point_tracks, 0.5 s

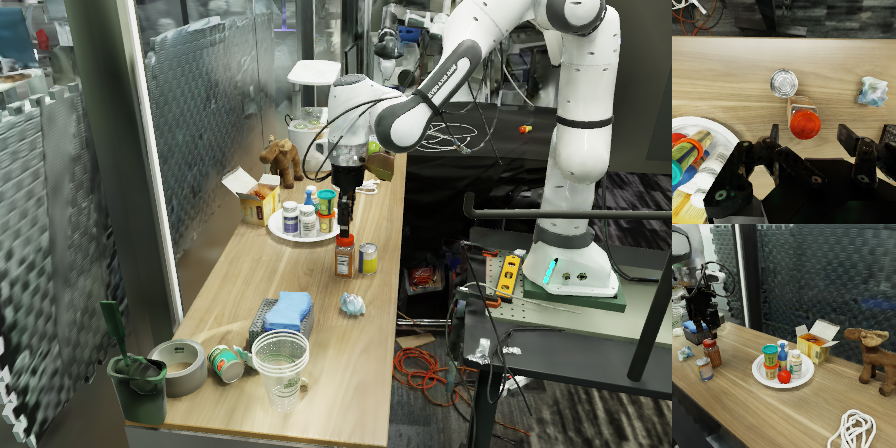R 24 9 1322, 0 88 47, -13 47 -87, 71. Camera 769, 0 -88 -48
0: (347.2, 179.8, 1.265)
1: (348.8, 218.6, 1.362)
2: (344.4, 237.6, 1.282)

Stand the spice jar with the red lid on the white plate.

0: (345.6, 182.1, 1.267)
1: (347.3, 220.7, 1.363)
2: (342.9, 239.7, 1.284)
